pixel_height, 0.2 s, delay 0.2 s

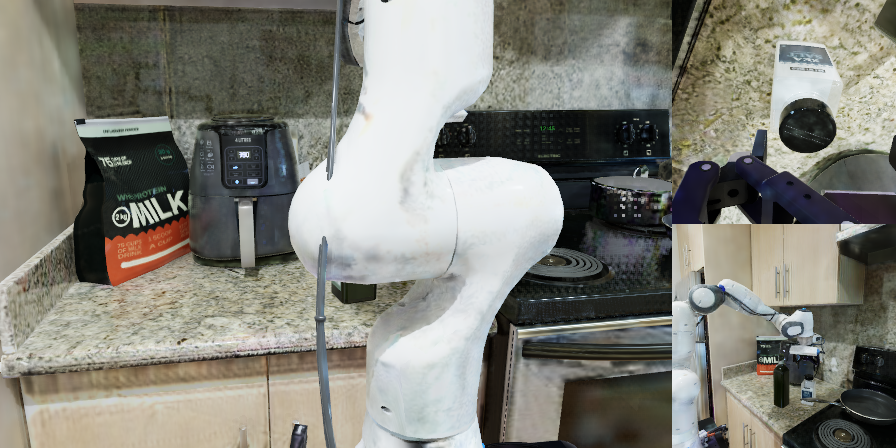R 108 181 1088, -15 97 19, -79 -1 -62, 87. Camera 398, 0 25 97, 100 0 0

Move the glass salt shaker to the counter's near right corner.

R387176218501499500500
